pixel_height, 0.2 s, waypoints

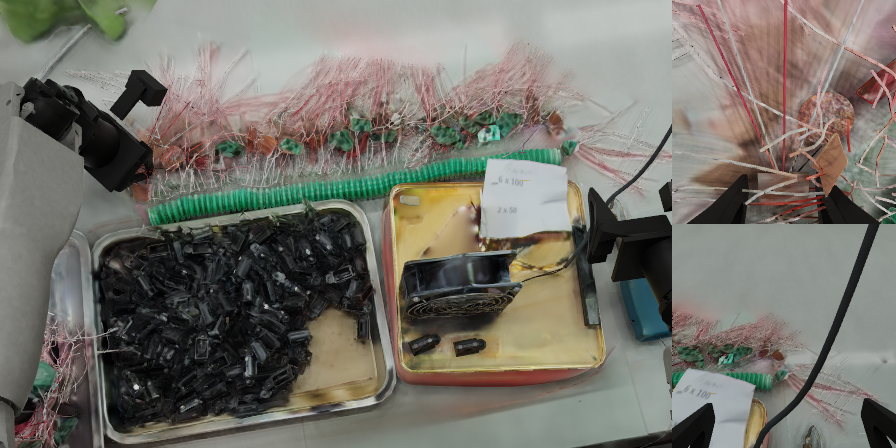R 325 851 333, -13 38 92, 99 -1 15, 89. L -261 1007 436, 26 95 15, 73 -9 -68, 41. Camera 1022, 0 94 33, 100 0 0

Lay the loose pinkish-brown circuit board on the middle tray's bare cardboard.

R636191173500500500499 L134165013500500500481
